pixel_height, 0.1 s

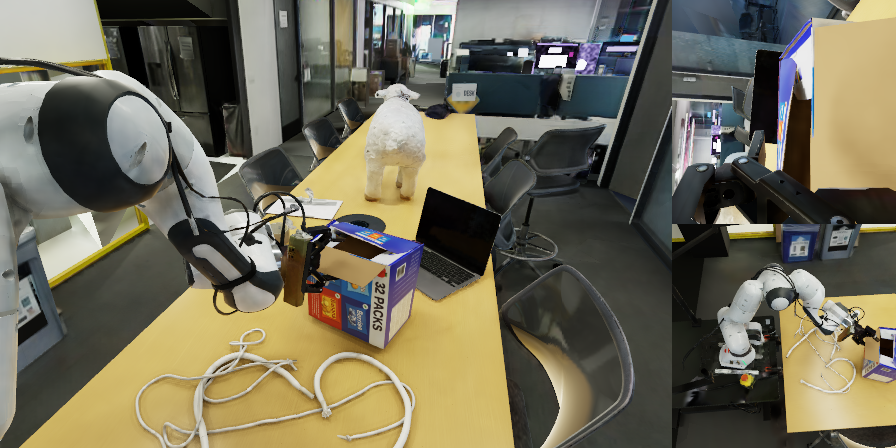R 8 476 784, 82 25 51, -14 96 -25, 88. Camera 706, 0 44 90, 100 1 0

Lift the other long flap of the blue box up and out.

R341251254493500506499
